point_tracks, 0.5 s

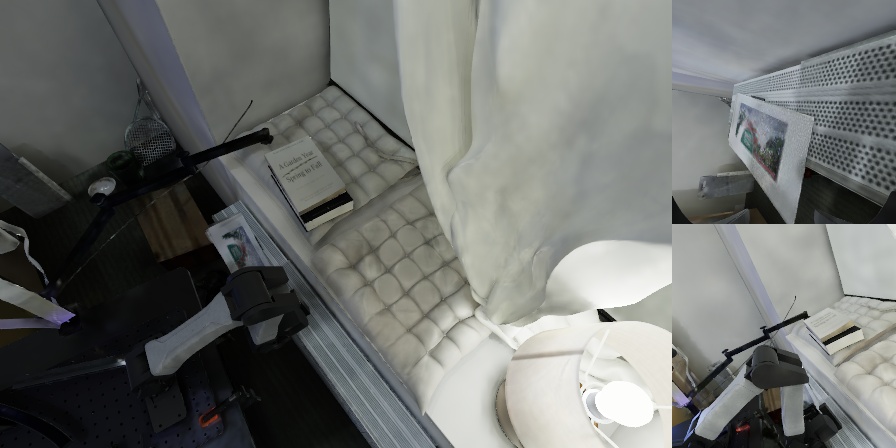R -242 224 1088, -24 -53 82, 42 70 58, 56. Camera 891, 0 -50 -87
0: (258.1, 328.7, 0.990)
1: (248.6, 290.8, 1.066)
2: (262.4, 305.5, 1.110)

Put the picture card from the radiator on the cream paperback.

0: (252.0, 324.6, 1.020)
1: (241.7, 287.5, 1.091)
2: (253.7, 301.8, 1.138)
